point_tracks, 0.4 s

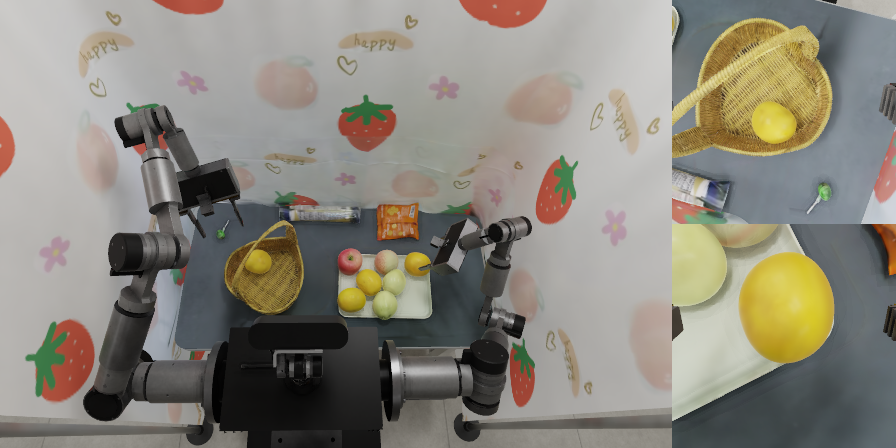R 291 101 1262, -35 26 90, 49 -77 41, 91. L -288 8 1007, 17 71 68, -95 29 -6, 92. Camera 1296, 2 -46 -89
0: (451.5, 248.1, 1.154)
1: (421.3, 270.3, 1.239)
2: (435.0, 242.0, 1.285)
10: (202.9, 190.7, 0.925)
11: (200.2, 233.7, 1.004)
12: (243.4, 220.7, 1.011)

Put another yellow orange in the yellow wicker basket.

0: (451.1, 249.4, 1.163)
1: (421.2, 271.5, 1.248)
2: (434.9, 243.0, 1.294)
10: (202.7, 190.6, 0.925)
11: (200.1, 233.7, 1.004)
12: (243.3, 220.6, 1.011)
